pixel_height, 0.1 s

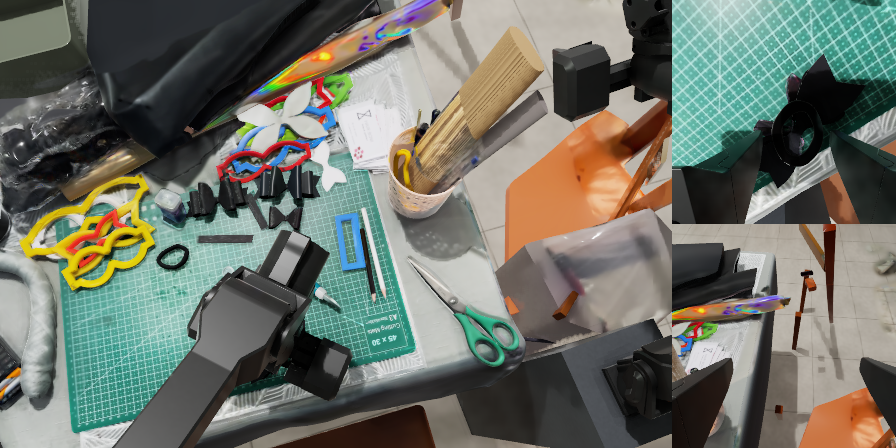R 273 502 362, -26 64 72, 94 -1 35, 86. L -77 738 74, 0 100 0, 92 0 -40, 45. Camera 778, 0 95 31, 100 0 0

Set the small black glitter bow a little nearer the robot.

R599044276500500500500 L275351041500500501499
